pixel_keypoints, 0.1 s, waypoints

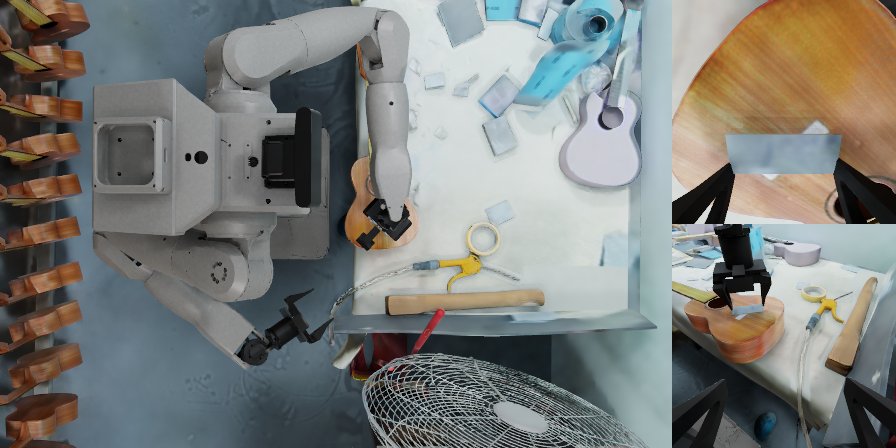R -43 215 1794, 78 -52 34, 56 83 -2, 89. L 138 -15 1900, -1 4 100, -73 -68 2, 74. Camera 1992, 1 0 -100

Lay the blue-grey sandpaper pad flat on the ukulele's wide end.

R447661499473599500494646500 L553490505538477505561508505
